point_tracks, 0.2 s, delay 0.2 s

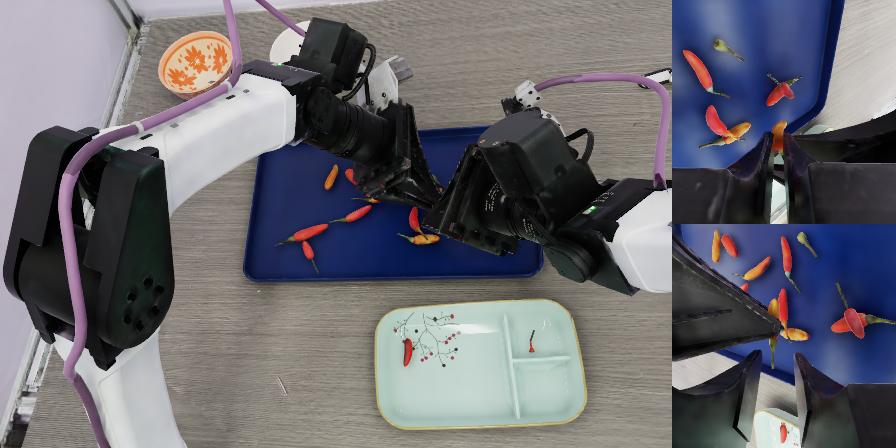R 124 -3 711, -34 -17 93, 88 29 38, 27. L 111 -35 730, 79 26 56, 61 -30 -73, 8. Camera 704, -20 -45 -87
0: (506.1, 242.0, 0.600)
1: (427.1, 215.3, 0.702)
2: (460.5, 227.4, 0.719)
10: (351.5, 162.4, 0.663)
11: (439.8, 190.3, 0.719)
12: (422.3, 198.4, 0.740)

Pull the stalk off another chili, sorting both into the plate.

0: (501.2, 243.2, 0.601)
1: (422.9, 214.5, 0.702)
2: (456.7, 227.4, 0.721)
10: (351.5, 162.4, 0.663)
11: (439.1, 190.6, 0.720)
12: (423.0, 198.1, 0.739)
